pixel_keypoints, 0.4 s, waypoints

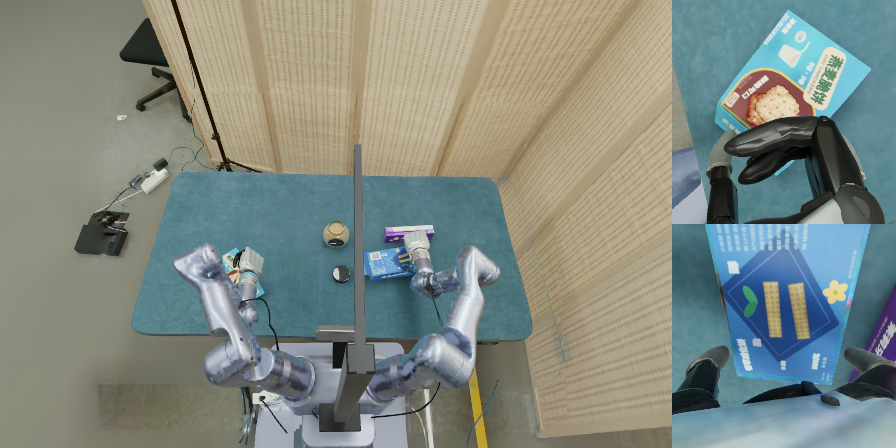R 291 116 1409, 18 58 79, -19 -77 61, 97, tips 2 76 131, -8 162 133, -17 81 89, -32 82 77, -48 77 69. L -319 165 1311, -37 50 78, 26 -75 60, 96, tips 15 72 135, 25 158 140, 39 80 103, 47 80 80, 66 76 77. Camera 1318, 3 -52 -85

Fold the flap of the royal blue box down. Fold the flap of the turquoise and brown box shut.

R566508468580561450566524469t500501500i500500500 L408606460411594467395645470t500500500i500500500
